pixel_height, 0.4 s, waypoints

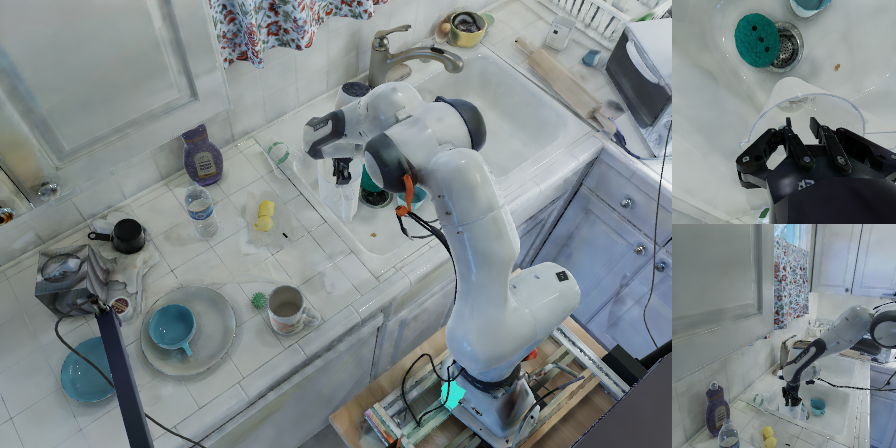R 10 1308 972, -12 99 -2, 19 0 -98, 38. Camera 1461, 0 85 53, 100 0 0

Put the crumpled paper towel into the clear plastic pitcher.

R338173181500501500499
